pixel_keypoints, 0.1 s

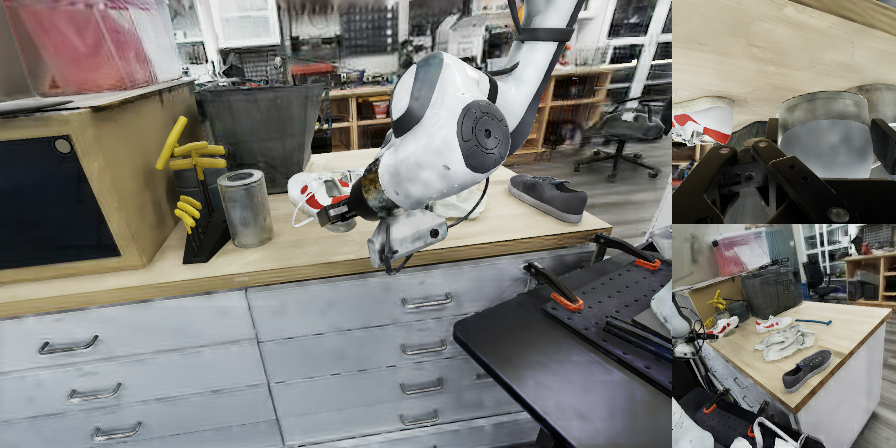R 9 -16 629, -39 21 90, -85 28 -44, 66. Camera 384, -7 -88 -47

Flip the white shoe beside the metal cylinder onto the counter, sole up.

R540452493519472482499481512
